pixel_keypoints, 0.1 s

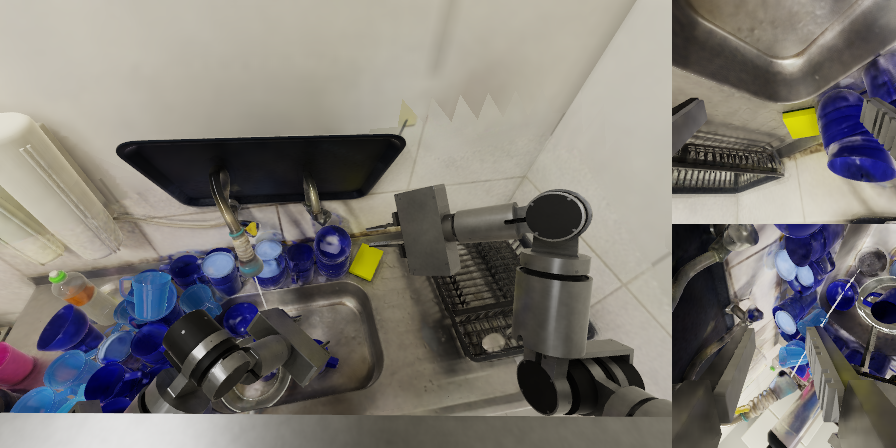R 76 25 577, -71 12 70, 21 98 4, 26. L -54 241 653, 30 15 94, -76 -55 33, 78. Base. Camera 923, 0 -66 -75

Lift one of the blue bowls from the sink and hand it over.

R594509501537504501540534501 L452679500460637502493684498 B500500500
